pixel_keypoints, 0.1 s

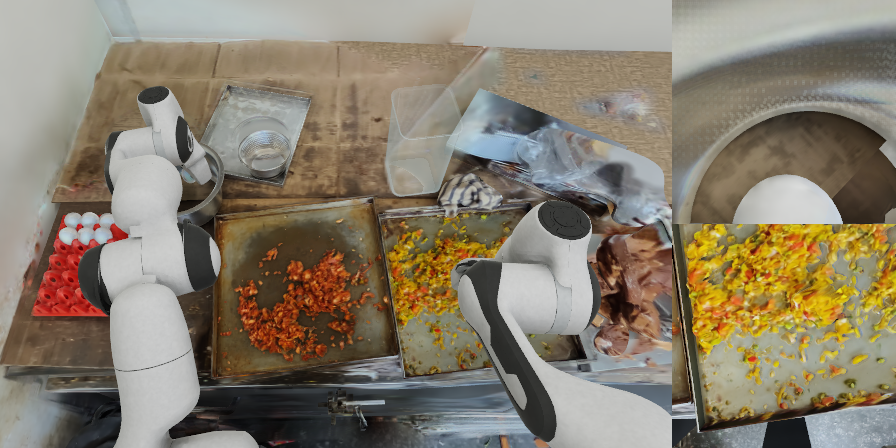R 306 125 890, 0 47 88, 100 4 -1, 78. L -404 -149 1299, 0 49 87, 71 61 -34, 41. Camera 1164, -1 -48 -88

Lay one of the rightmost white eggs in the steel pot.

R685562500634598500689601500 L340377503359426504348410502
